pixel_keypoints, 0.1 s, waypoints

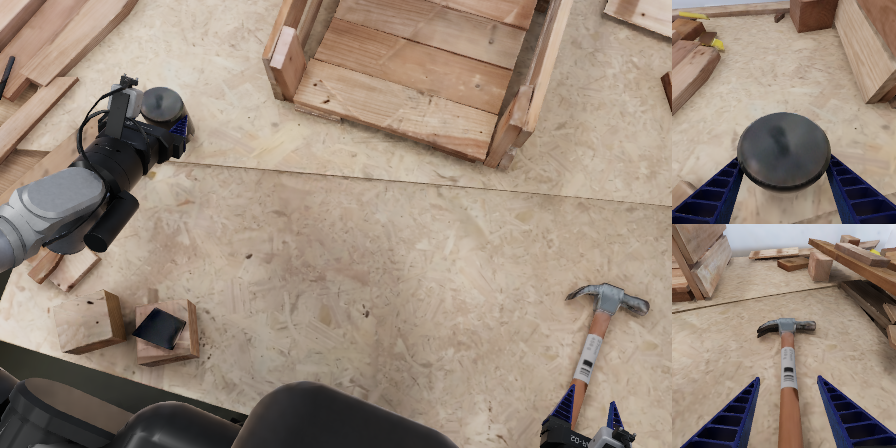R 387 263 993, 36 -72 59, 92 38 -10, 61. L -292 -189 1115, 26 -64 72, 95 30 -7, 75. Camera 1120, 0 -25 -97

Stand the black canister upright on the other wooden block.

R744865500727743500781777500 L289384475340331478309317475
